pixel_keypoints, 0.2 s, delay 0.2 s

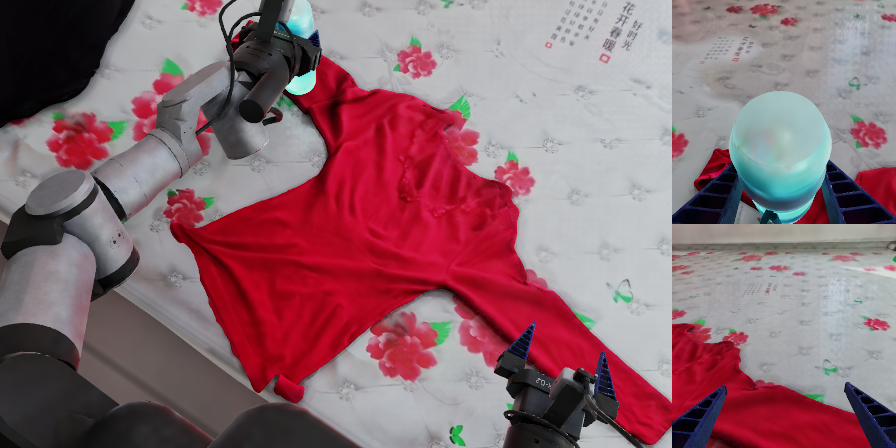R 334 171 1013, 40 -75 52, 91 40 -11, 103. L -63 -322 1151, 31 -63 71, 93 34 -10, 60. Camera 1185, 0 -30 -95

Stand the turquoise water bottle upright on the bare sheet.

L435252491475207493451195489
